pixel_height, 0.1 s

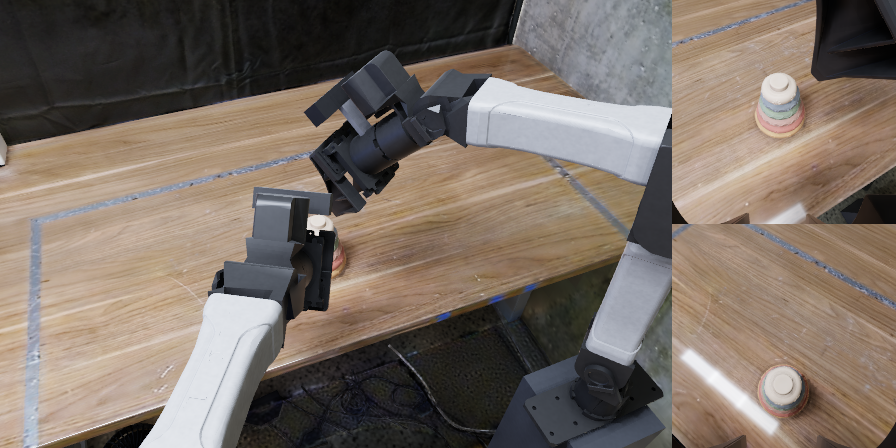R 20 557 589, -56 75 36, 54 0 84, 58. L -51 607 455, 11 67 74, 99 0 -14, 46. Camera 746, 0 72 69, 100 0 0

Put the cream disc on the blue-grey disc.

R350198189 L300291139500500500501
